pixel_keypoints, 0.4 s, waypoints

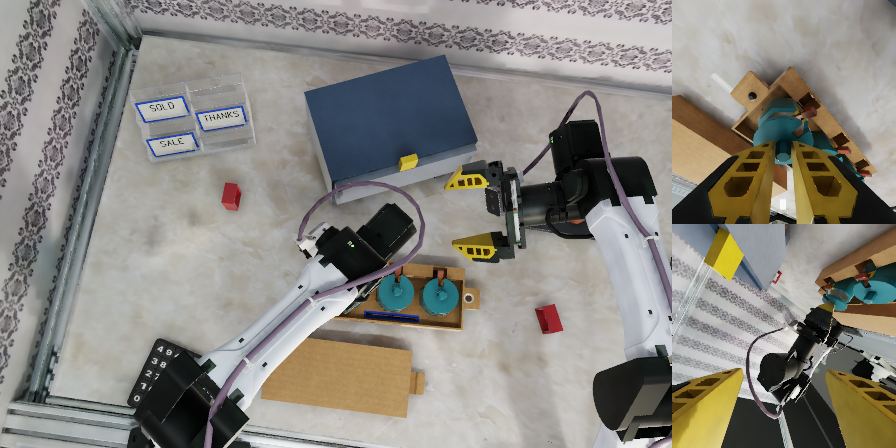R 170 -13 754, -96 12 24, 19 94 29, 79. L 24 100 865, 2 23 97, 75 -65 13, 13. Camera 946, 0 -24 -97

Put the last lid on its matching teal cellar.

R708470500615435499623536501 L516574516519585512510597514
